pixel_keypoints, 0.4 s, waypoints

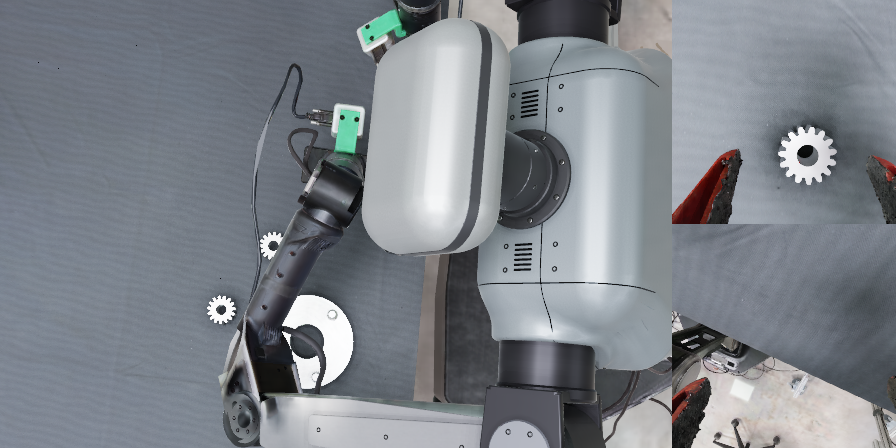R 132 -259 1246, 11 35 93, -29 -89 36, 92. L 13 -91 1222, 5 -26 97, 99 14 -1, 69. Camera 1257, 0 -17 -99

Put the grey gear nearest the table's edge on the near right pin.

R587171500599286501576199499 L508440539539422535484411536
